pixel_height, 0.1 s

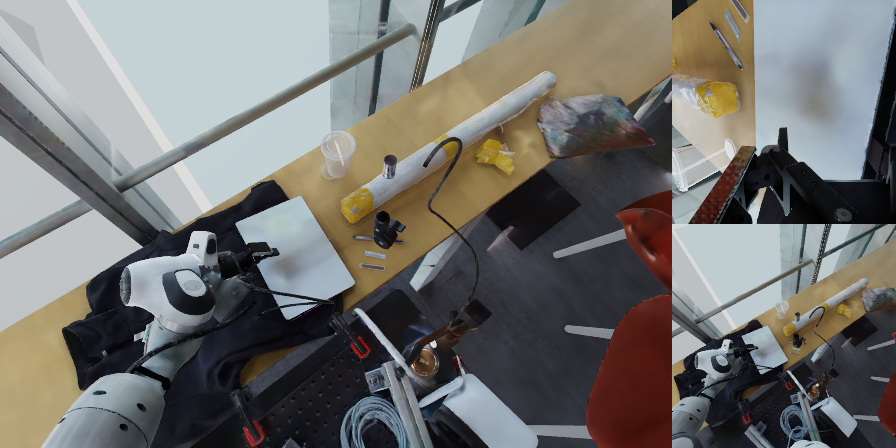R -167 908 316, 63 68 37, -57 73 -38, 65. Camera 967, 0 91 42, 100 0 0

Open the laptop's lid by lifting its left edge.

R268256082500501504499
